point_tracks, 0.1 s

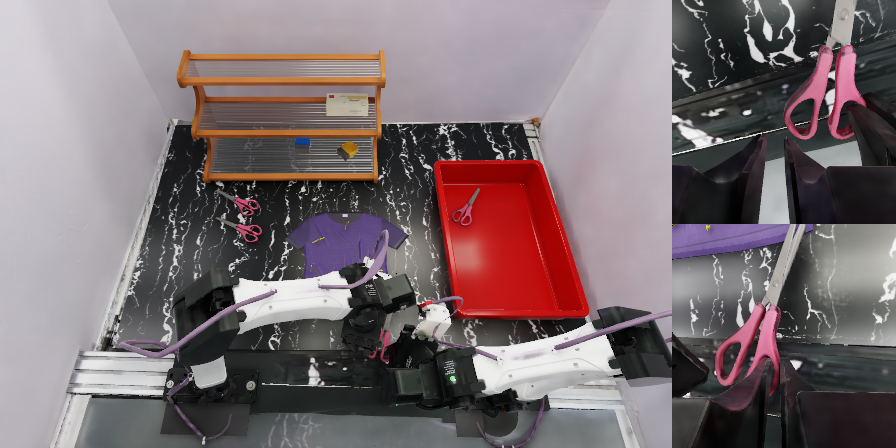R 125 263 866, -23 -27 93, 94 20 29, 7. L 55 257 861, 11 47 88, 96 19 -22, 14. Camera 947, -1 -51 -86
0: (418.5, 383.8, 0.754)
1: (388.9, 347.1, 0.862)
2: (400.3, 348.5, 0.870)
10: (358.7, 332.2, 0.756)
11: (370.2, 347.8, 0.857)
12: (354.4, 343.5, 0.865)

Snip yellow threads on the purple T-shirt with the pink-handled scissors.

0: (414.9, 383.2, 0.749)
1: (385.5, 346.2, 0.857)
2: (393.7, 347.4, 0.863)
10: (359.3, 332.3, 0.764)
11: (370.1, 346.9, 0.866)
12: (354.8, 342.6, 0.874)
